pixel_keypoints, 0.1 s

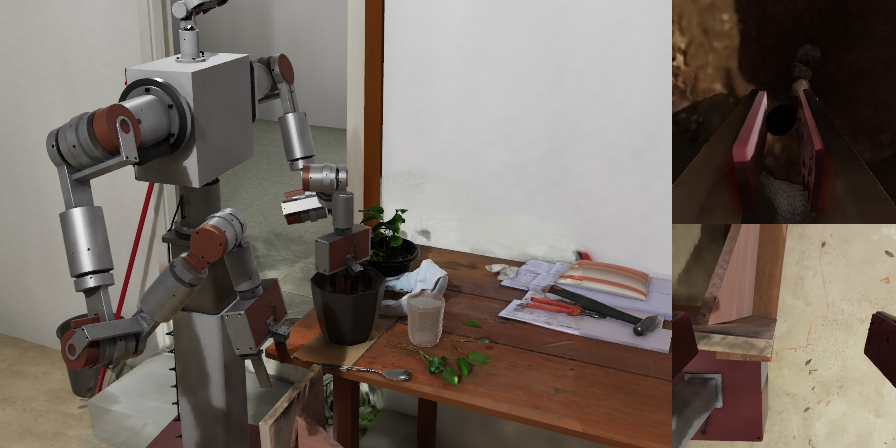R -118 278 1507, 26 93 27, -34 35 -87, 84. L 19 169 1959, 1 94 34, -70 25 -67, 14. Camera 940, 0 -94 -34

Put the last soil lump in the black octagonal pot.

R421632500450695500428736500 L504543504502611506508608502
